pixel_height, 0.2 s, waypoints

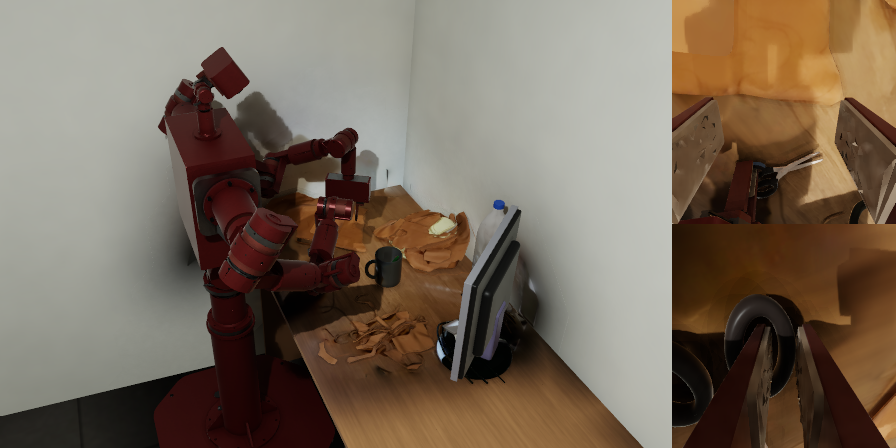R -32 1286 1657, 3 96 29, -12 -28 95, 9. L 39 1181 1778, 0 100 -2, 98 0 -19, 52. Camera 1305, 0 56 83, 100 0 0

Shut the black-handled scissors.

R327259039500487500491 L349222117494518503501
